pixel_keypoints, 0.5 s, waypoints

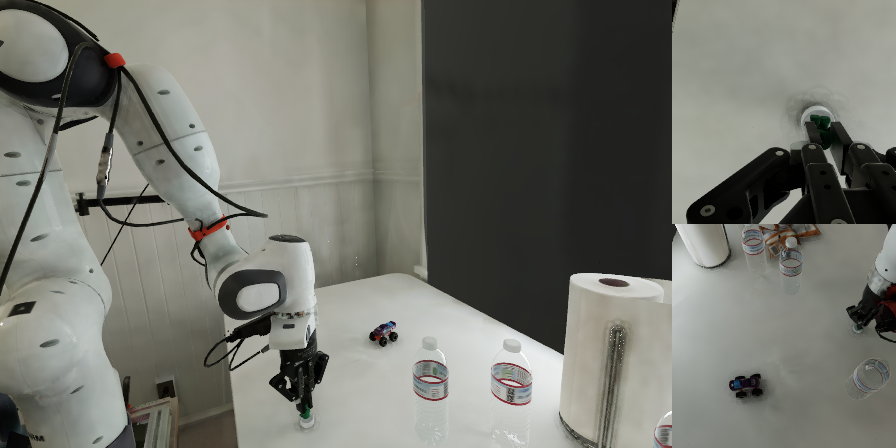R -65 361 660, 7 98 19, 73 -18 66, 15. Camera 521, -6 -98 -19

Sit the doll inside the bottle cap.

R464689502465773509473766494
